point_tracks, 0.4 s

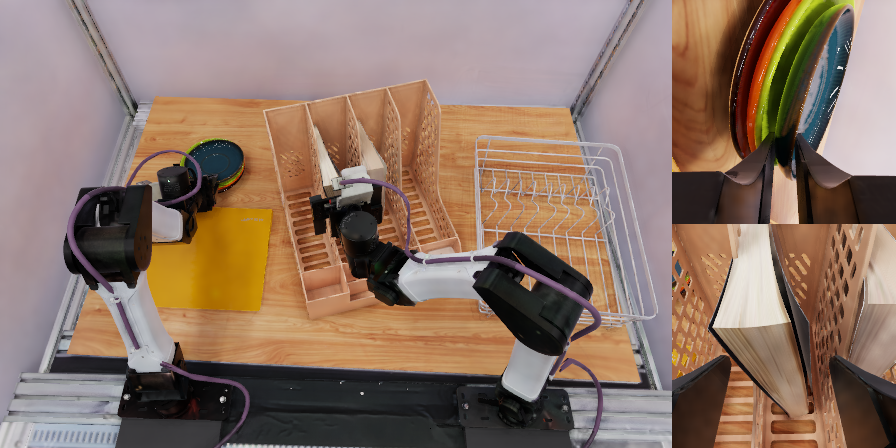R 5 -51 956, -25 -76 60, 97 -22 12, 75. L -286 -97 1133, -8 -43 90, -3 -90 -44, 11. Camera 953, -2 -52 -85
0: (355.8, 246.4, 0.884)
1: (314.9, 202.9, 0.950)
2: (362.5, 192.3, 0.961)
10: (203.0, 202.2, 1.026)
11: (210.5, 175.3, 1.127)
12: (212.3, 187.8, 1.140)

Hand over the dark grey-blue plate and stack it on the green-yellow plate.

0: (355.4, 246.3, 0.886)
1: (314.5, 203.2, 0.952)
2: (361.8, 192.1, 0.963)
10: (199.9, 204.6, 0.997)
11: (205.5, 172.8, 1.094)
12: (208.8, 191.8, 1.114)
